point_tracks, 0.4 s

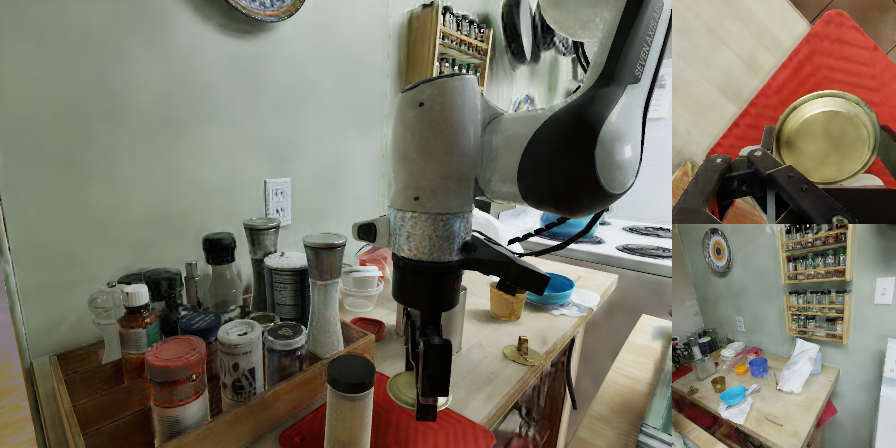R 97 197 410, -1 99 17, -5 17 -98, 74. Camera 321, 1 -98 -20
0: (424.4, 294.6, 0.390)
1: (412.3, 369.2, 0.457)
2: (426.9, 421.3, 0.364)

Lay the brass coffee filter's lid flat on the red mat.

0: (418.5, 304.7, 0.392)
1: (409.4, 384.2, 0.443)
2: (416.3, 415.8, 0.390)
